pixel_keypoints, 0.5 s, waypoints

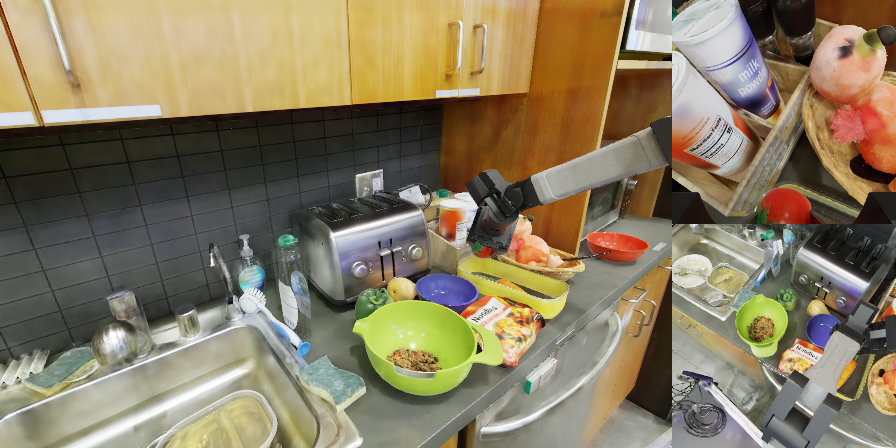R 376 68 837, 26 29 92, 88 33 -35, 40. Camera 469, -7 -94 -34

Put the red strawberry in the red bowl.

R660501474640517476662527478
